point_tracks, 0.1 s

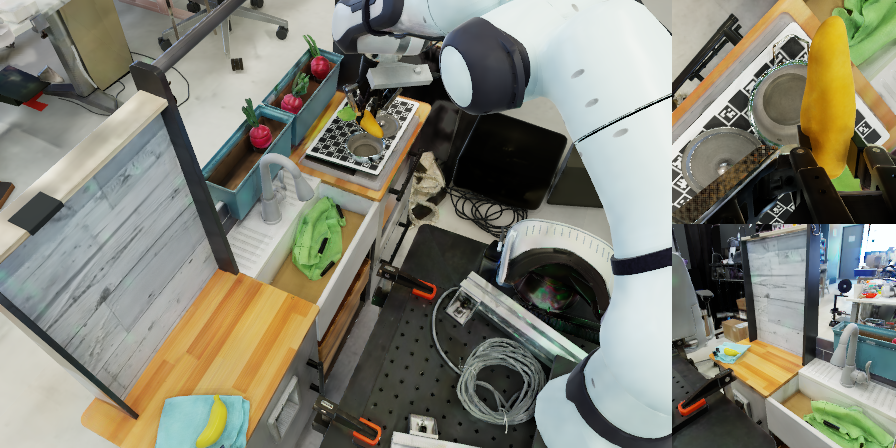R 70 -248 1146, -14 66 74, -92 18 -34, 25. Camera 915, 0 -61 -79
0: (376.3, 72.9, 1.058)
1: (374.6, 117.2, 1.154)
2: (357.3, 119.4, 1.139)

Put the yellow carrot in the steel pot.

0: (374.7, 87.0, 1.095)
1: (369.8, 129.1, 1.189)
2: (362.3, 130.2, 1.182)
